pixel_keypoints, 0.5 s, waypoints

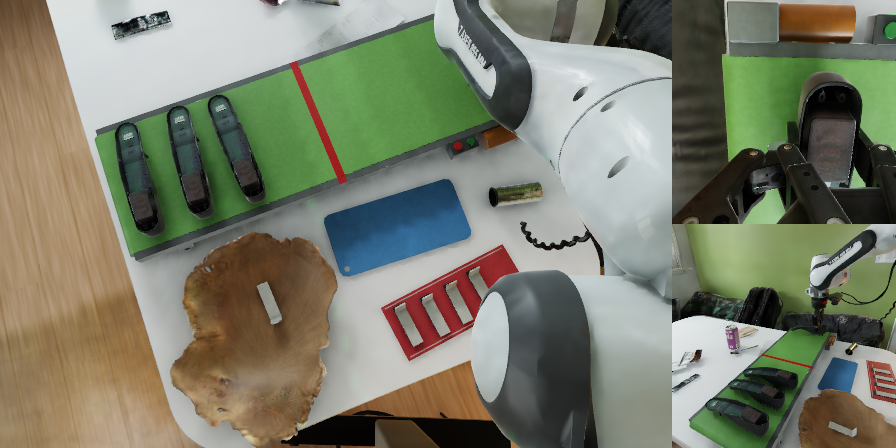R 251 -236 843, 1 25 97, -93 37 -8, 40. Camera 854, 1 -24 -97

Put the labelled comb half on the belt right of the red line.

R675217503656280501644287504
